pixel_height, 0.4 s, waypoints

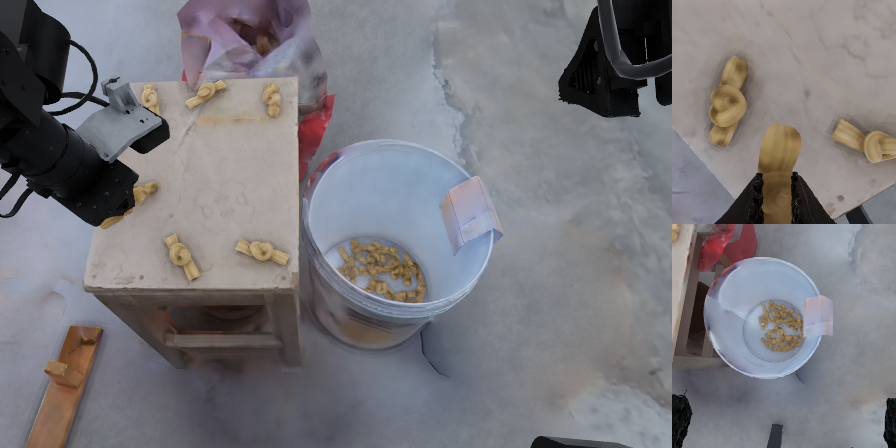R 233 242 256, -9 87 48, 99 1 17, 94. L -215 485 277, 14 97 18, 82 -1 -57, 14. Camera 553, 6 88 47, 100 -7 0

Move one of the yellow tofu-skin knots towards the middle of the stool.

R630081311 L152158079501450501498
